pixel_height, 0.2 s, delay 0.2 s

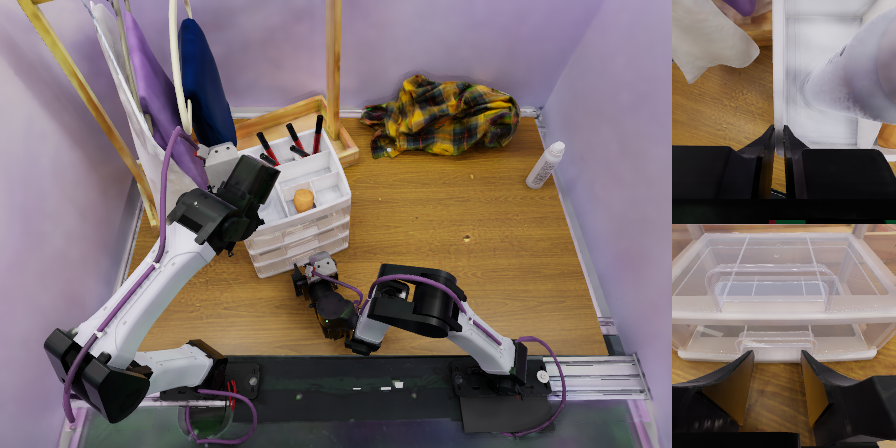R -68 928 423, -38 4 93, 93 -1 38, 49. L -190 716 422, -27 70 66, 93 0 38, 8. Camera 958, 0 87 50, 100 0 0

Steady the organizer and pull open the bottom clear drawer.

R305259026500500500501 L238219240498500499492
